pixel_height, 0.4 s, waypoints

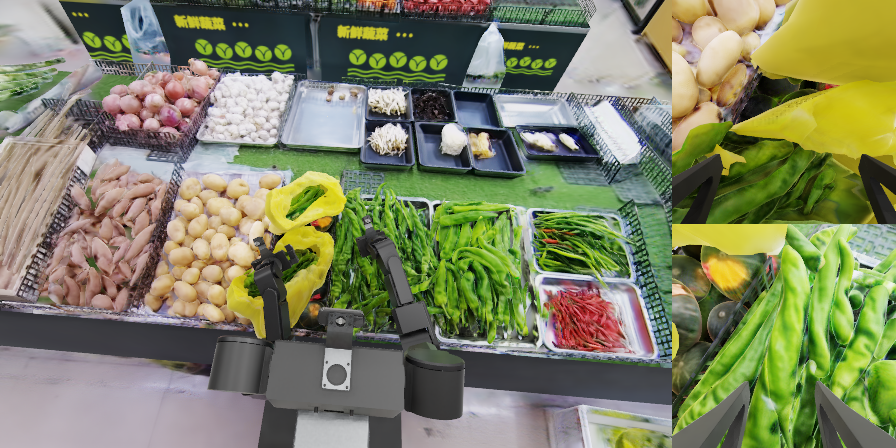R 123 1193 711, -30 70 65, 91 0 42, 48. L -174 1145 617, 7 63 78, 88 -41 25, 99. Camera 1327, 2 84 54, 100 -2 0

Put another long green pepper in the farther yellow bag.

R361244077500501500501
